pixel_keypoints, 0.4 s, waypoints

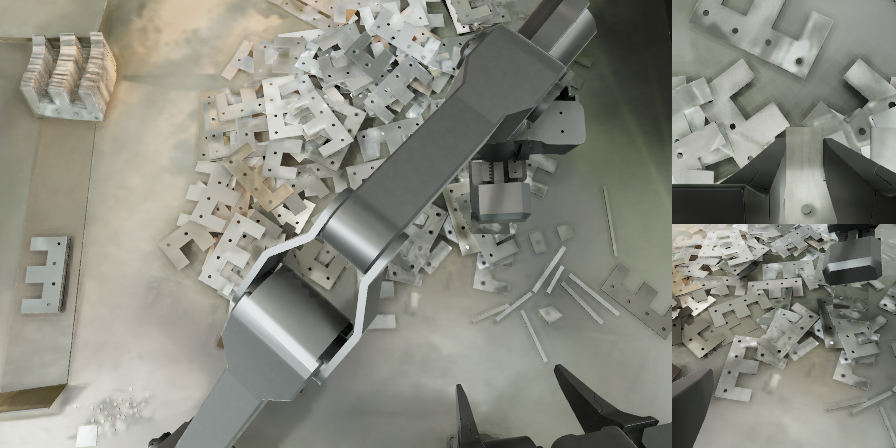R 152 141 384, -16 -63 76, 98 -17 7, 86. L 208 -82 582, 34 18 92, -2 98 -18, 14. Camera 615, 1 -27 -96

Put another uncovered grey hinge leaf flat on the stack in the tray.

L558286487575353499565328497
